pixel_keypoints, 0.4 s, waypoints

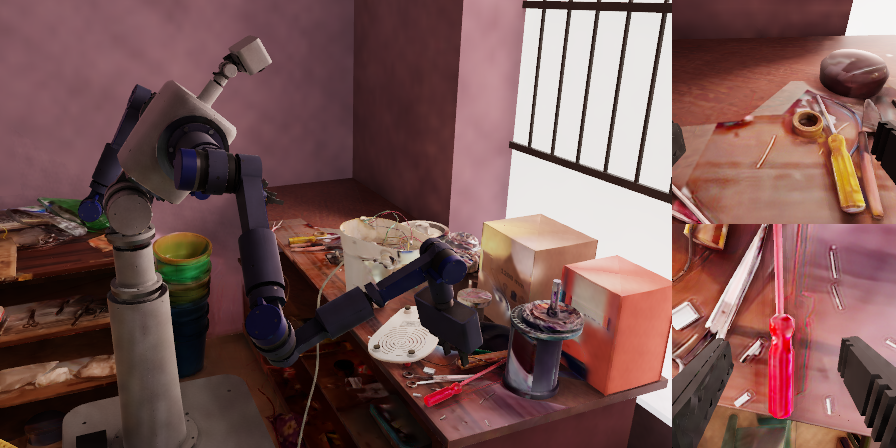R 261 286 1380, 26 83 50, 57 29 -77, 46. L -214 -92 2269, 87 21 44, 36 33 -87, 82. Camera 849, 0 -94 -34

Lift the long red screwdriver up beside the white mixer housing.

R606644501605698498625717502 L410449500445467500437455500
